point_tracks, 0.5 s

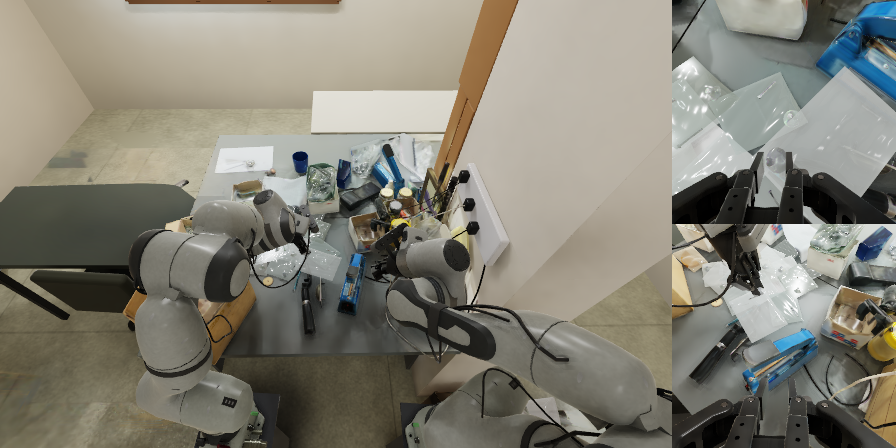R 131 131 982, -36 17 92, 78 -49 39, 24. L -116 101 1233, 32 53 78, 41 67 -62, 25. Camera 1127, 0 -63 -77
0: (398.7, 263.7, 0.872)
1: (372.9, 269.5, 0.973)
2: (383.0, 262.0, 0.990)
10: (293.3, 234.2, 1.139)
11: (308.5, 253.8, 1.219)
12: (304.4, 245.6, 1.247)

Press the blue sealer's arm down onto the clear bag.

0: (387.7, 261.5, 0.911)
1: (362.8, 267.9, 1.009)
2: (367.5, 262.8, 1.021)
10: (294.7, 243.8, 1.110)
11: (308.9, 260.5, 1.199)
12: (306.7, 256.8, 1.212)
